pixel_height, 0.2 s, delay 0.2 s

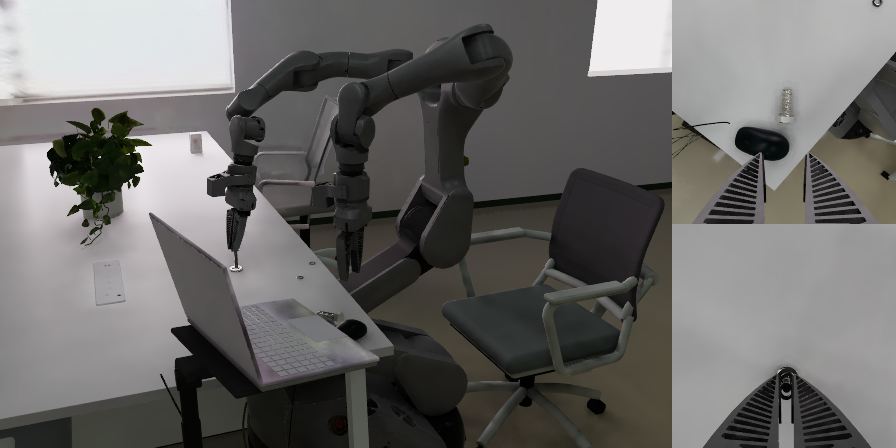R -292 740 1848, -14 98 -10, -58 0 82, 13. L 33 665 1505, 0 100 0, 50 0 87, 46. Camera 817, 0 34 94, 100 0 0

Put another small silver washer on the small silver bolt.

R233246075500500500498 L350270152500500500501
